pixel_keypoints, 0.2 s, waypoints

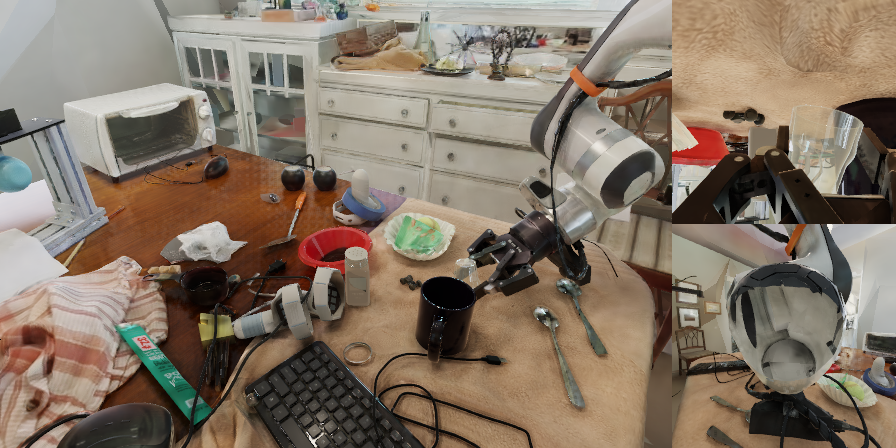R 229 104 725, -78 60 16, 20 49 -85, 53. Camera 518, -2 -86 -51

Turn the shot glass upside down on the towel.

R688535502625587478635604526
